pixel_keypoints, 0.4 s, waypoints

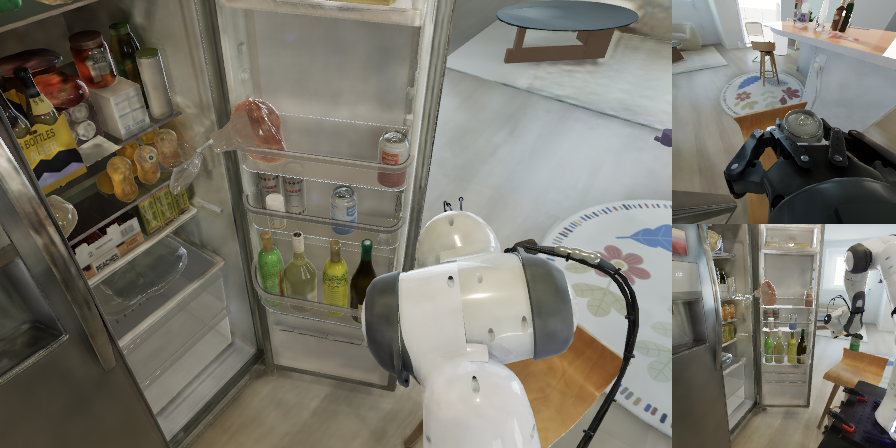R 416 190 1122, 85 18 49, 30 61 -74, 67. Camera 1781, 0 -74 -67

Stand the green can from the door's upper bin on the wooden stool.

R673690593704685568714710597
